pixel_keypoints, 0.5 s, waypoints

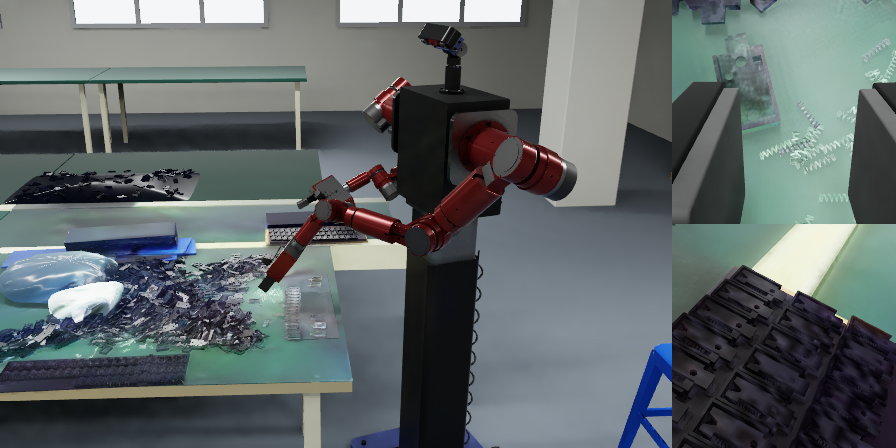R -97 -42 2332, -85 50 -17, -46 -55 69, 78. L -189 163 1905, -59 72 37, 19 -32 93, 24. Camera 855, 0 -94 -34

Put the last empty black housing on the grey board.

L455541498428581494426592490
